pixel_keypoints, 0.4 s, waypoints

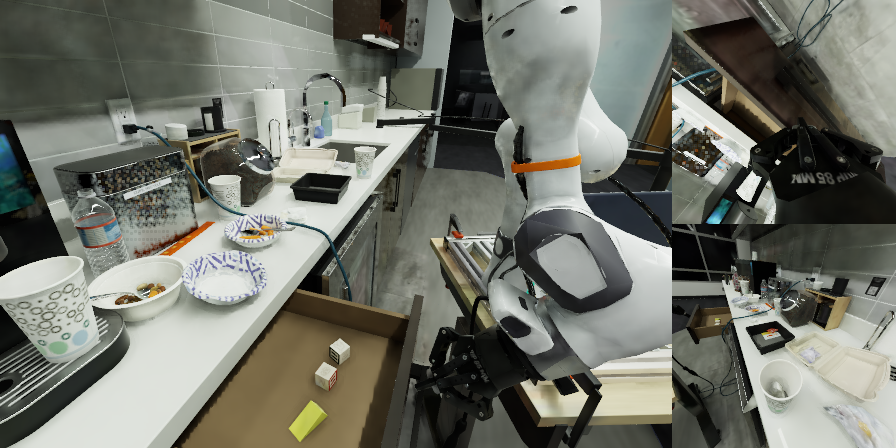R 139 251 486, -64 56 53, 25 80 -55, 0. Camera 377, 0 -90 -43

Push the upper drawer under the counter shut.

R638712507570739507575759507
